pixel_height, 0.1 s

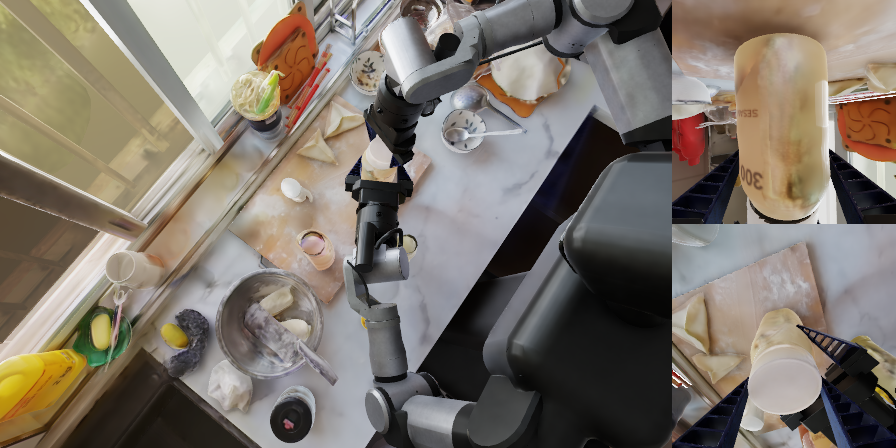R 104 860 349, -1 100 -7, 56 -5 -83, 72. L 104 920 348, 9 41 91, -100 0 10, 86. Camera 1039, 0 98 21, 100 0 0

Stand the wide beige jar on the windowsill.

R383152177500500500489 L380162119500500500459
